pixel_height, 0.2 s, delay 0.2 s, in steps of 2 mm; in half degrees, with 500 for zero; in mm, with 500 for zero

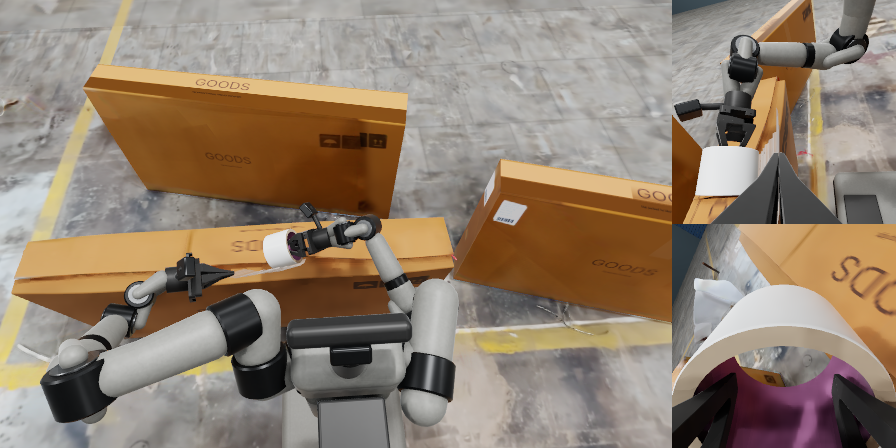R -140 1038 544, -91 42 -3, 32 76 57, 58. L -252 866 386, 94 24 23, 17 23 -96, 0. Camera 1924, 0 86 51, 100 1 0

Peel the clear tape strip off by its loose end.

R286243440536465477531 L230272529490501514499
